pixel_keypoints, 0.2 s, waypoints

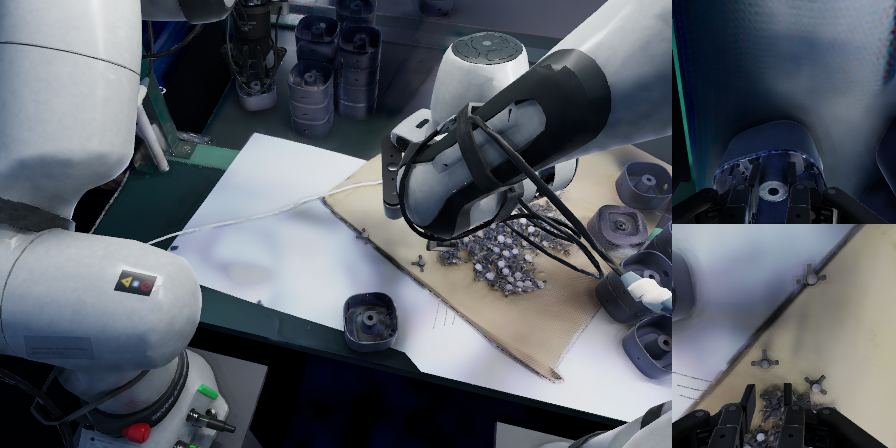R 154 21 773, 1 56 83, 3 -83 56, 28. L -172 -293 1050, -3 79 61, 99 8 -6, 25. Camera 725, 0 -56 -83

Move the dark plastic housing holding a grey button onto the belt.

R610450500596537502595503498 L418213502426300502418299501
